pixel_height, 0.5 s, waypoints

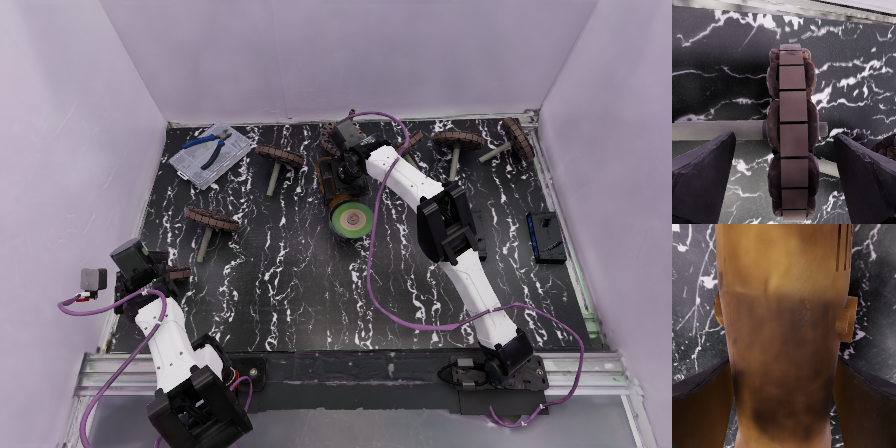R -21 919 623, -35 90 26, 91 27 31, 66. L -446 856 370, -62 67 41, 3 -49 87, 72. Camera 951, -3 86 51, 100 3 0

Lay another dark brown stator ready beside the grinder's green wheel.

R339199028498500500458 L189289095488513487498
